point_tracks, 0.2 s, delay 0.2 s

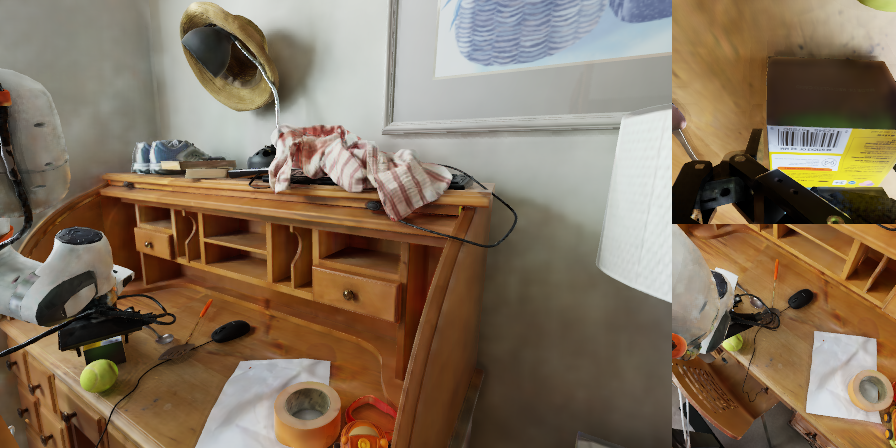R -558 296 796, -25 81 54, -81 13 -57, 89. Camera 478, 0 -98 -20
0: (97.3, 314.2, 0.732)
1: (130.4, 339.7, 0.827)
2: (75.5, 355.1, 0.765)

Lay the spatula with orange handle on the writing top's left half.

0: (95.0, 293.2, 0.726)
1: (128.9, 321.9, 0.821)
2: (73.3, 335.6, 0.759)
